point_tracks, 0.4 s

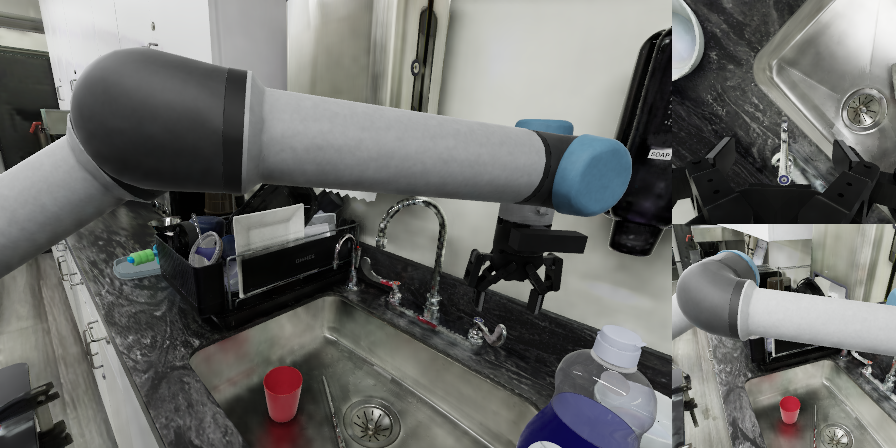R 288 141 561, -4 96 29, -100 -5 1, 85. Camera 434, 4 -96 -29
0: (519.7, 240.5, 0.526)
1: (536.4, 308.6, 0.560)
2: (474.4, 305.5, 0.561)

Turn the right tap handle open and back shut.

0: (523.1, 216.7, 0.517)
1: (540.5, 287.0, 0.551)
2: (477.4, 284.5, 0.553)
